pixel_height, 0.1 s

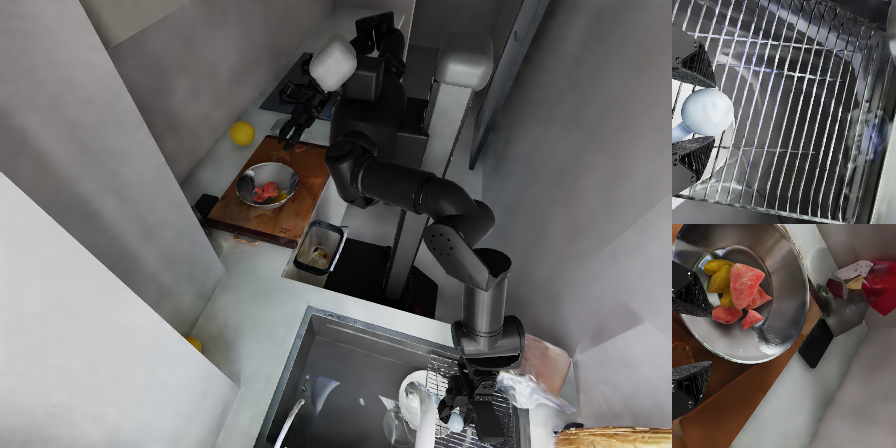R -211 784 1019, -62 71 -34, -48 0 88, 41. L 317 984 114, -1 94 -34, -100 0 5, 44. Camera 1182, 0 78 62, 100 0 0

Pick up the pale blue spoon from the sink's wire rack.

R282145398500500500499 L457408247498502499456
